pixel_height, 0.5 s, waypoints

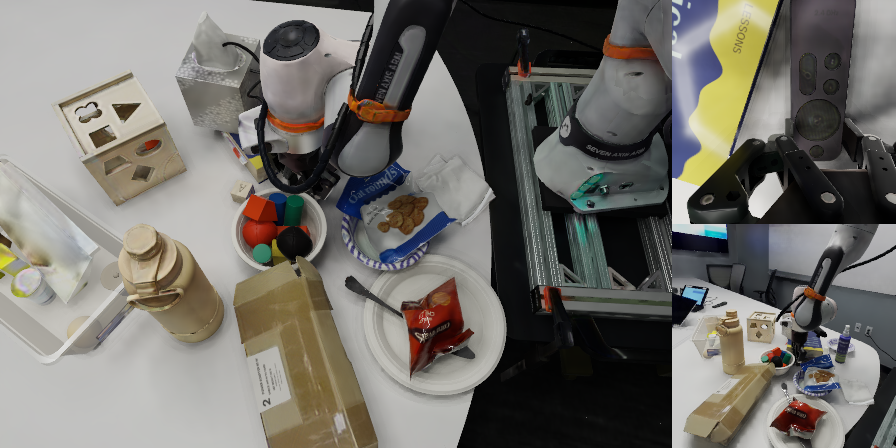R -54 764 462, -1 100 0, 82 1 -57, 47. Camera 776, 0 89 46, 100 -1 0

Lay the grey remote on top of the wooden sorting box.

R314160092500500499460
